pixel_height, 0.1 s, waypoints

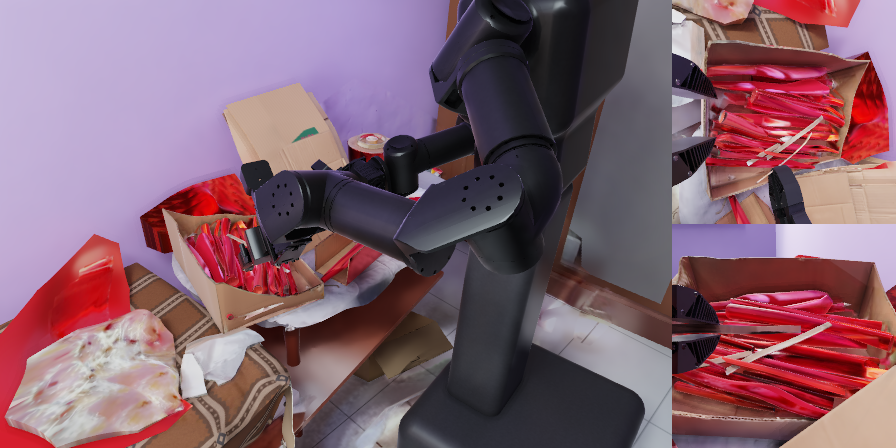R -115 688 984, -78 50 -37, 42 86 28, 9. L -144 618 821, -28 77 58, 90 0 43, 37. Camera 799, 0 55 84, 100 0 0

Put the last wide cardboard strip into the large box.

R280251090501500499515 L261261181501501501502
